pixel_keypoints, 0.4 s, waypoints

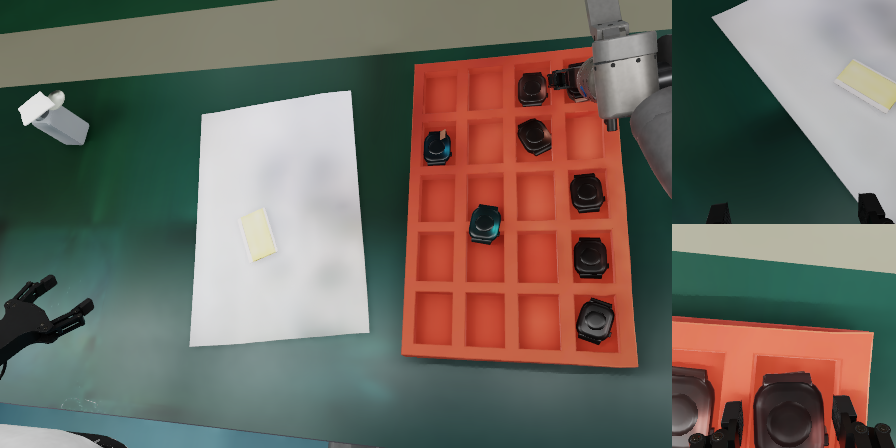R 345 -211 830, 22 -25 94, 96 -14 -26, 51. L -382 100 837, 54 -53 65, 84 37 -39, 72. Camera 870, -29 -30 -91

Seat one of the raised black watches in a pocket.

R761281506719287504768272506
